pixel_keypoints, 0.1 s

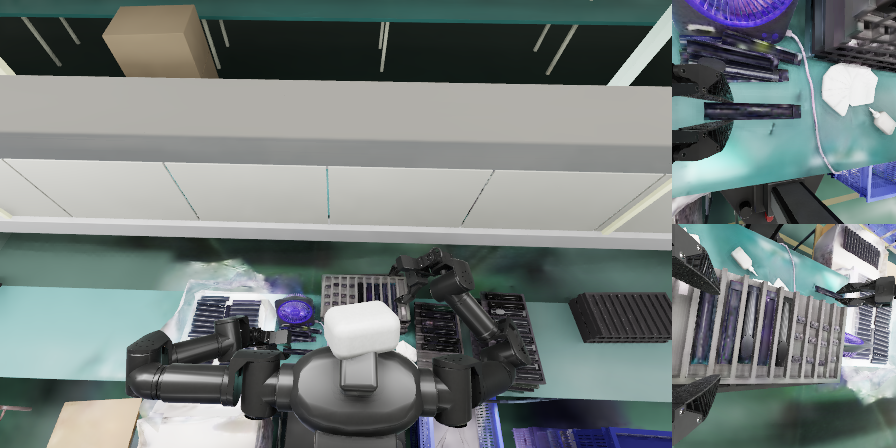R 208 248 1235, -53 51 68, -11 -84 54, 92. L -188 506 1293, 46 50 73, -4 84 -55, 20. Camera 1417, 0 -54 -84

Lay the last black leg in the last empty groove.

L435678500453694503454683497
